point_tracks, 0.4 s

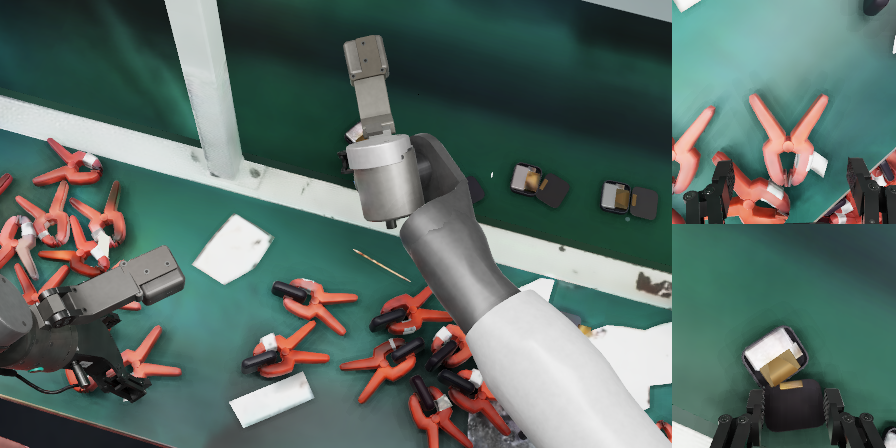R 49 -89 1130, 1 -19 98, 98 -20 -5, 39. L -225 137 995, 26 21 94, 49 81 -32, 72. Camera 1049, 0 -37 -93
0: (379.4, 162.5, 1.013)
1: (352.3, 155.2, 1.132)
2: (400.0, 145.1, 1.129)
10: (64.7, 342.6, 0.882)
11: (143.6, 390.3, 0.981)
12: (107.4, 315.9, 1.010)

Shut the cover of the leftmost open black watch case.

0: (381.7, 161.4, 1.013)
1: (350.5, 155.2, 1.133)
2: (408.7, 142.5, 1.128)
10: (64.7, 343.2, 0.882)
11: (143.6, 390.5, 0.981)
12: (107.3, 316.1, 1.010)
